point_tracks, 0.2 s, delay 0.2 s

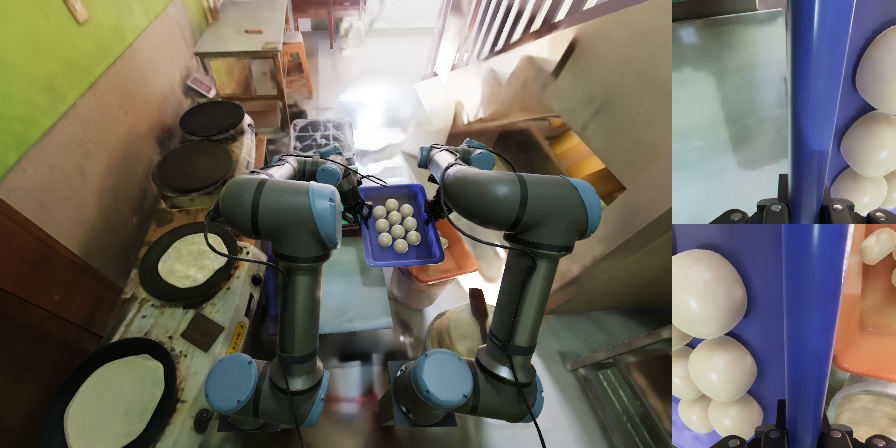R 355 -3 1098, -38 85 38, 88 20 42, 17. L 107 11 1088, 42 80 42, 89 -29 -34, 18. Camera 1053, -1 -62 -79
0: (445.8, 195.3, 1.052)
1: (425.7, 222.1, 1.090)
2: (433.0, 224.1, 1.106)
10: (351.6, 200.1, 1.038)
11: (369.0, 225.4, 1.081)
12: (359.7, 228.3, 1.094)

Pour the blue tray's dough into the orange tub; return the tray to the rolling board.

0: (449.3, 193.7, 1.069)
1: (431.1, 220.6, 1.113)
2: (435.0, 221.6, 1.122)
10: (356.9, 199.7, 1.055)
11: (371.7, 224.8, 1.104)
12: (366.8, 226.3, 1.111)
